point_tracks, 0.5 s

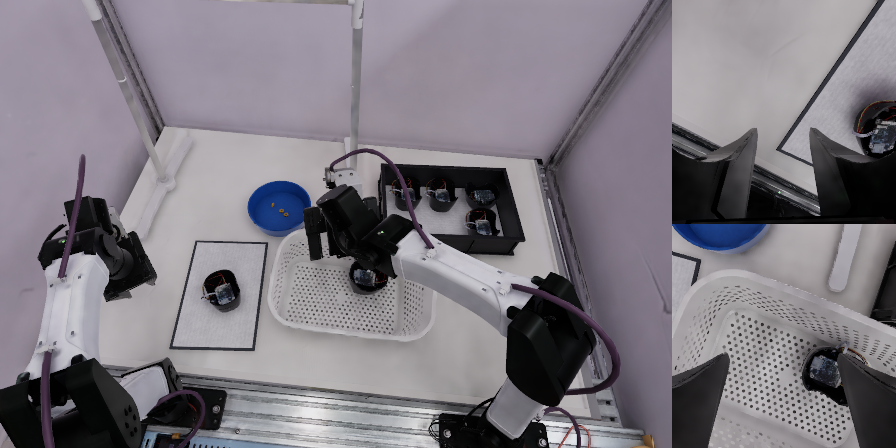R 6 30 840, -23 -19 95, 96 -18 20, 84. L -393 119 814, -20 20 96, 87 -42 27, 42. Camera 874, 3 -56 -83
0: (355.1, 253.8, 0.726)
1: (314.2, 243.6, 0.830)
2: (362.8, 234.0, 0.851)
10: (119.5, 279.7, 0.699)
11: (153.5, 276.8, 0.822)
12: (122.3, 291.3, 0.805)

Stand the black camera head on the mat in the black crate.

0: (271.8, 268.6, 0.711)
1: (237.0, 260.6, 0.811)
2: (287.6, 245.5, 0.837)
10: (92.0, 278.1, 0.681)
11: (132.5, 278.0, 0.803)
12: (99.2, 288.5, 0.789)
